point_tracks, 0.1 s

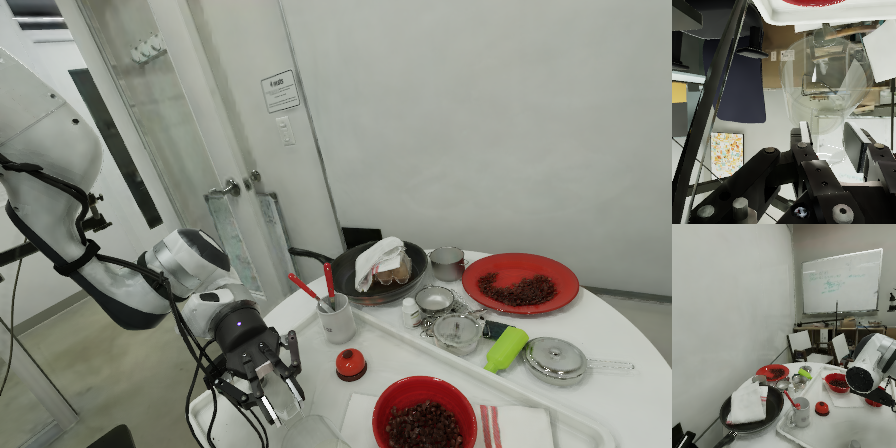R -66 238 428, 59 46 -67, 80 -41 43, 27. Camera 578, -24 -89 -38
0: (247.9, 342.2, 0.508)
1: (269.5, 418.3, 0.418)
2: (301.1, 394.6, 0.438)

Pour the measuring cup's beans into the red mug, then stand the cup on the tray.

0: (249.0, 345.8, 0.516)
1: (278.0, 415.0, 0.430)
2: (291.3, 405.6, 0.439)
